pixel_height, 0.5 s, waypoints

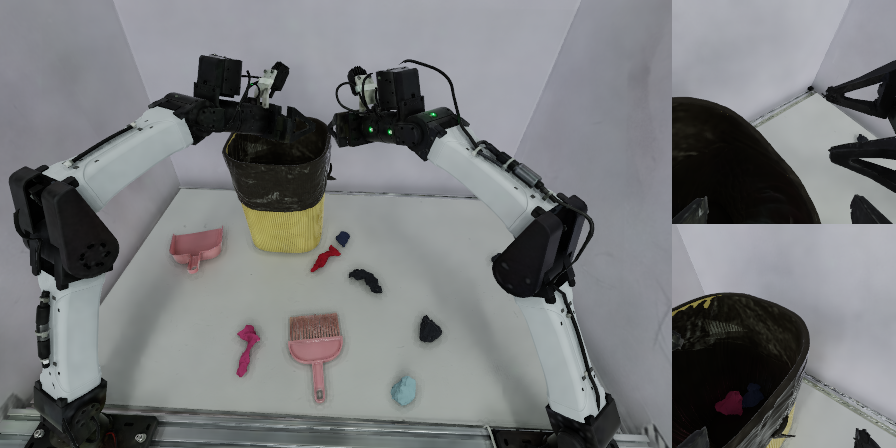R 31 316 686, -50 34 79, 85 6 52, 77. L -79 310 673, 74 34 58, 66 -22 -72, 84. Camera 682, 1 66 75, 100 -2 0

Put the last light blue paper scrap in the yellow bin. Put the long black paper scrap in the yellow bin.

R379155307480513484501 L325183328453491508501
